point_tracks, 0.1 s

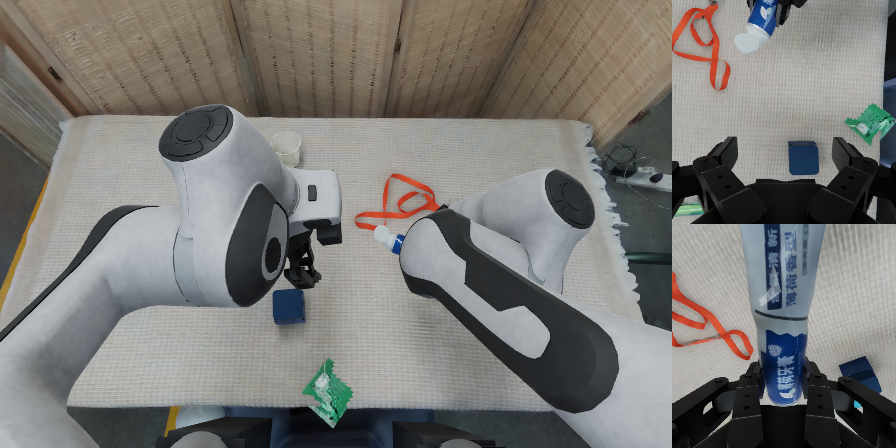R 142 44 701, -32 22 92, -43 84 -34, 30. L -36 42 616, 25 37 89, 5 92 -40, 85. Camera 846, 0 -40 -92
0: (452.2, 235.4, 0.590)
1: (417.8, 236.2, 0.710)
2: (408.2, 259.5, 0.693)
10: (286.1, 222.1, 0.509)
11: (314.6, 281.5, 0.595)
12: (312.9, 220.4, 0.637)

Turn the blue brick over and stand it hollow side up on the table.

0: (436.2, 246.4, 0.612)
1: (405.5, 247.9, 0.729)
2: (399.5, 255.8, 0.723)
10: (261.9, 238.7, 0.518)
11: (290.6, 295.6, 0.605)
12: (290.0, 234.5, 0.647)
